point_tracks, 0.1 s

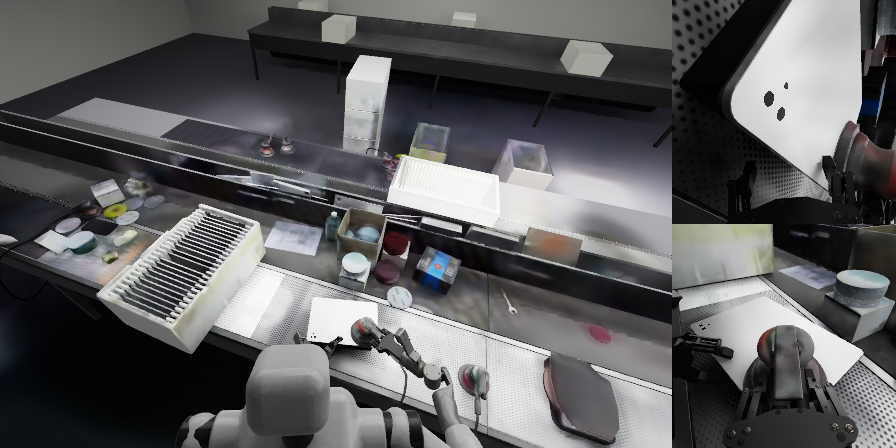R 154 438 1169, -68 -34 64, 71 -52 48, 39. L 1 504 1214, 52 -2 85, 41 -87 -27, 72. Camera 1286, 3 -70 -72
0: (399.5, 352.8, 1.092)
1: (369.8, 339.2, 1.155)
2: (379.4, 328.9, 1.184)
10: (319.9, 358.0, 1.112)
11: (341.0, 337.6, 1.202)
12: (331.8, 354.5, 1.227)

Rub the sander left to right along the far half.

0: (399.1, 354.2, 1.090)
1: (372.4, 337.3, 1.162)
2: (375.7, 333.8, 1.172)
10: (318.2, 361.0, 1.121)
11: (338.7, 341.5, 1.215)
12: (328.9, 358.8, 1.235)
